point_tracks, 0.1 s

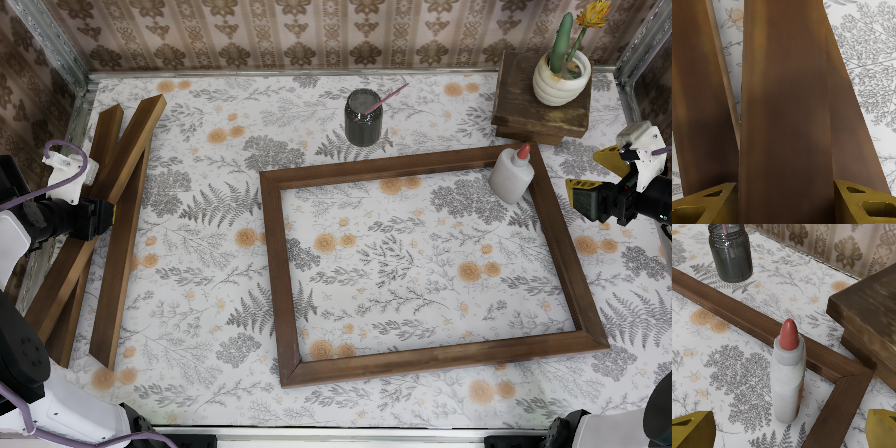R 373 -78 755, -57 -42 70, 75 -61 26, 62. L -424 -28 897, 16 -18 97, 97 21 -12, 35. Camera 855, -3 -43 -90
0: (670.9, 202.7, 0.671)
1: (569.5, 187.4, 0.745)
2: (604.0, 155.6, 0.766)
10: (47.5, 219.6, 0.781)
11: (110.0, 211.2, 0.894)
12: (81.4, 204.7, 0.900)

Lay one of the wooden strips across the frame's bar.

0: (670.9, 202.6, 0.671)
1: (569.4, 187.5, 0.745)
2: (604.1, 155.5, 0.766)
10: (48.3, 209.5, 0.720)
11: (108.7, 200.9, 0.834)
12: (98.1, 197.1, 0.837)
